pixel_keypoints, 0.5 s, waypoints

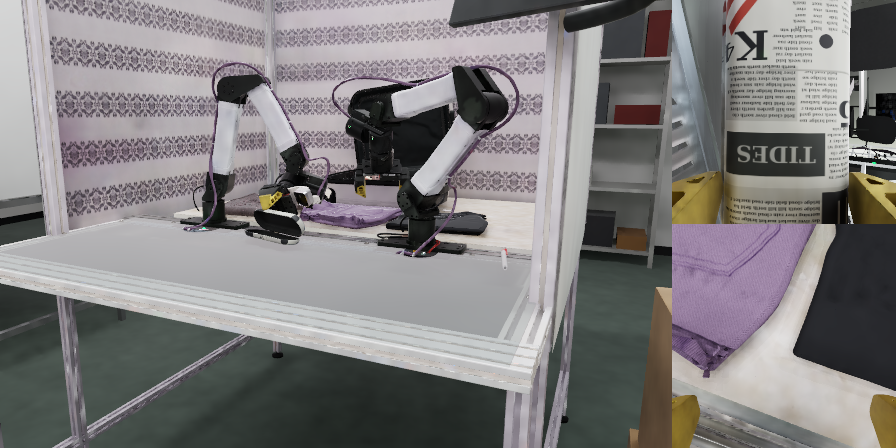R 122 -81 1443, 8 75 65, 99 -1 -11, 84. L -163 -15 1380, -22 57 -79, -29 -81 -50, 60. Camera 312, 0 -98 -20

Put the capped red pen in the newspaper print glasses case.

R569395528565449537596458495 L449454500431473501441508499
